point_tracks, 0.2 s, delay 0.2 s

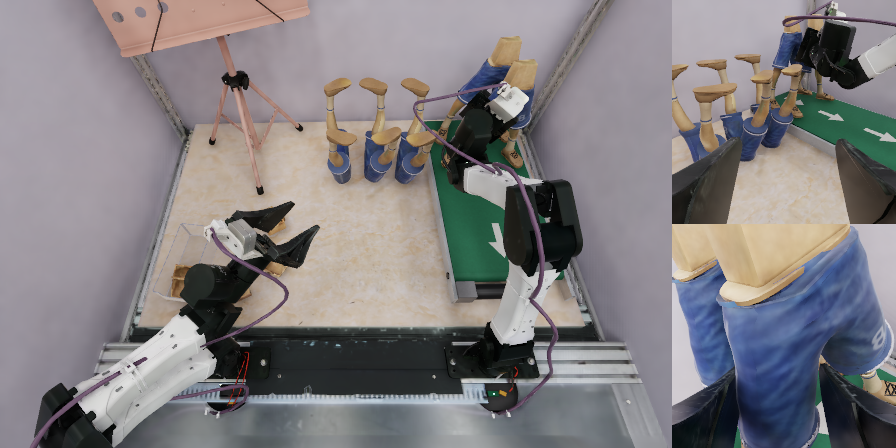R 391 -291 855, 65 -72 24, 75 66 -3, 57. L -70 -13 651, 64 -77 -4, 70 60 -39, 69. Camera 860, -4 -50 -87
0: (466.1, 139.1, 0.826)
1: (481.2, 97.2, 0.856)
2: (504.8, 117.4, 0.854)
10: (259.1, 265.5, 0.655)
11: (314.8, 231.5, 0.633)
12: (284.2, 203.8, 0.668)

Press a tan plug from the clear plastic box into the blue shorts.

0: (464.3, 140.1, 0.834)
1: (483.9, 103.4, 0.865)
2: (495.6, 113.1, 0.864)
10: (259.2, 265.6, 0.656)
11: (314.9, 231.5, 0.633)
12: (284.1, 203.7, 0.668)
